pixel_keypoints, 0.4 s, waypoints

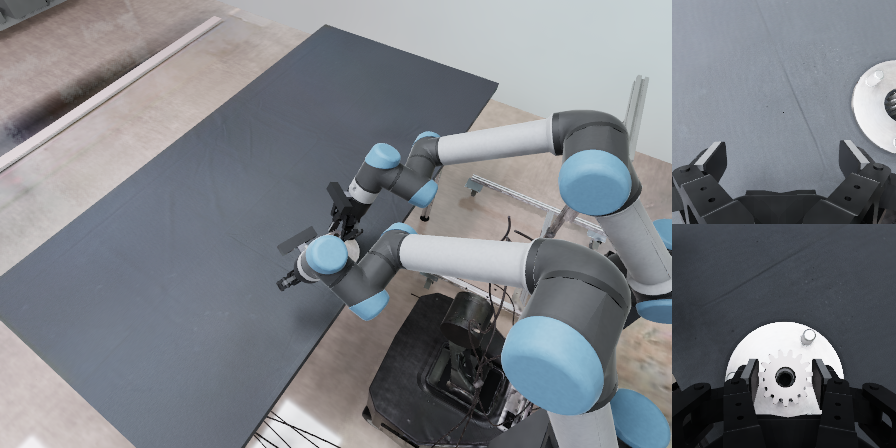R 3 27 1208, -41 68 61, -41 -73 54, 40. L -91 130 1089, -27 25 93, 80 -47 36, 85. Camera 1081, 0 -60 -80

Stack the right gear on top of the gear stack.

R519473508502521516500513498 L475564500480560499449590501
